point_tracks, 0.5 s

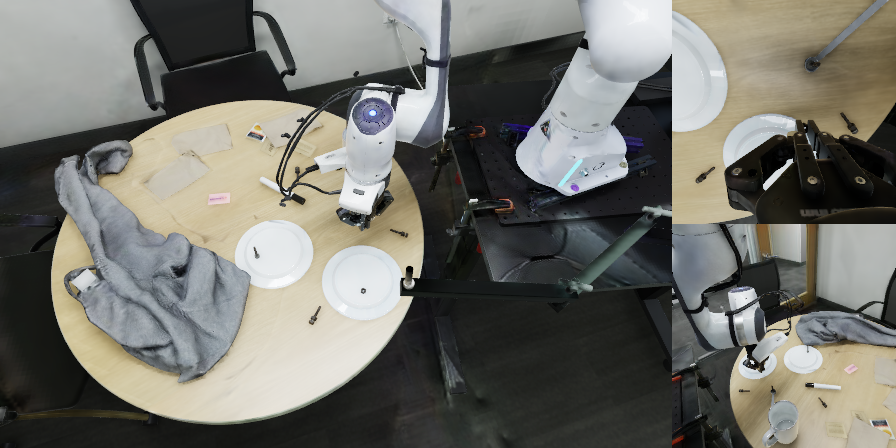R 64 -1 1001, 1 52 85, 91 -36 21, 12. Camera 925, 0 -53 -85
0: (366.3, 193.6, 0.898)
1: (357.4, 226.1, 0.997)
2: (369.6, 221.3, 1.004)

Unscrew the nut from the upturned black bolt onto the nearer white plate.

0: (375.5, 215.9, 0.859)
1: (367.2, 246.0, 0.960)
2: (376.1, 244.9, 0.961)
